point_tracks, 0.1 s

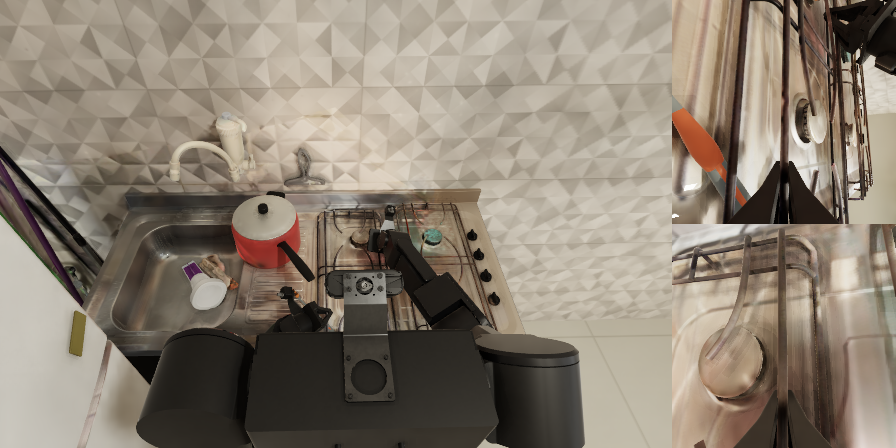R 126 56 1243, -21 5 98, 97 15 20, 5. L -22 235 1058, 64 -13 76, 56 -60 -57, 5. Camera 1092, 0 -69 -72
0: (389.7, 241.7, 1.126)
1: (372.8, 241.5, 1.241)
2: (380.5, 242.7, 1.246)
10: (295.3, 327.8, 0.967)
11: (330.3, 310.7, 1.051)
12: (325.2, 315.2, 1.065)

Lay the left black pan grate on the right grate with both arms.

0: (389.7, 241.7, 1.126)
1: (373.6, 241.6, 1.241)
2: (379.7, 242.5, 1.245)
10: (295.1, 327.8, 0.967)
11: (329.8, 311.1, 1.052)
12: (325.6, 314.7, 1.064)
